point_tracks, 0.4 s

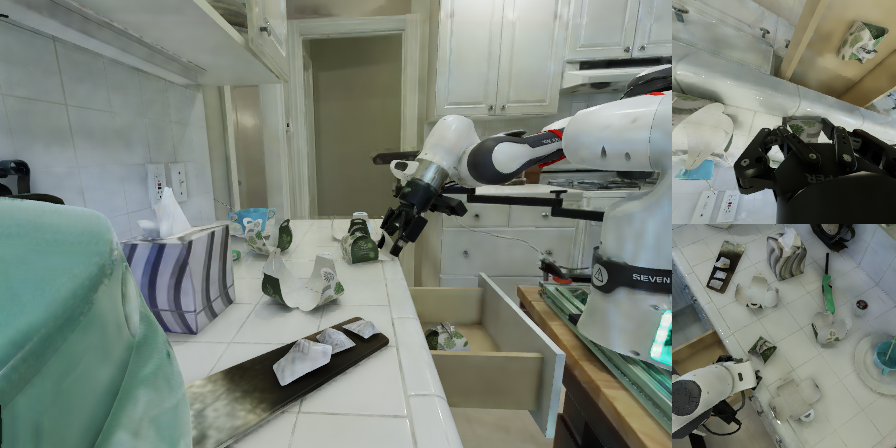R 121 59 761, -48 88 -1, 31 16 -94, 63. Camera 450, -2 -98 -21
0: (412.6, 204.2, 0.761)
1: (380.1, 245.3, 0.800)
2: (396.4, 253.7, 0.722)

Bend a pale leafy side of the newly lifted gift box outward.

0: (415.9, 203.7, 0.756)
1: (380.9, 243.2, 0.785)
2: (394.0, 250.7, 0.723)
